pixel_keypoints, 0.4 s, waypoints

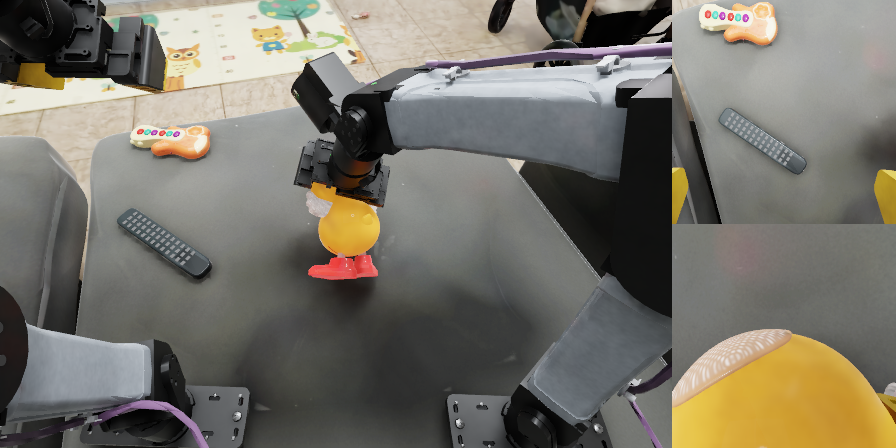R 4 -61 590, -14 18 97, 97 24 9, 80. L -249 -155 393, -1 13 99, 100 2 1, 93. Camera 551, 2 -58 -81

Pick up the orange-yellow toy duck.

R510401347477383374517399379
